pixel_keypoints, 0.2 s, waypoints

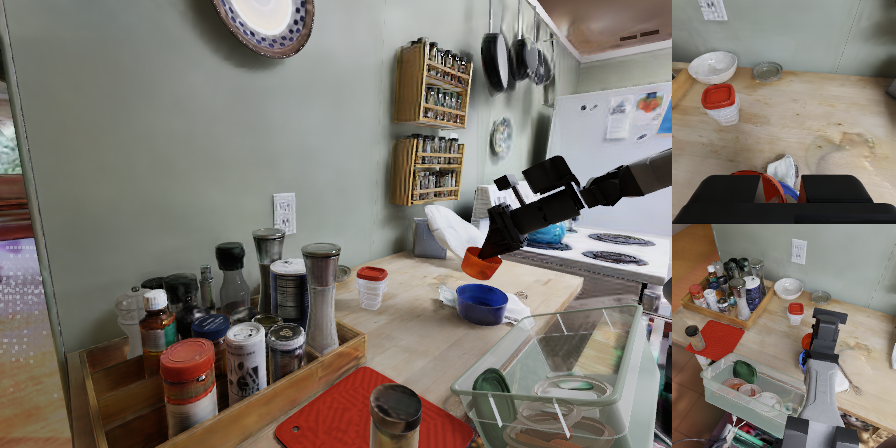R 335 73 688, -68 39 62, 63 -13 76, 4. Camera 336, 1 -98 -19

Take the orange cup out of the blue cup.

R695513490639553476640550471
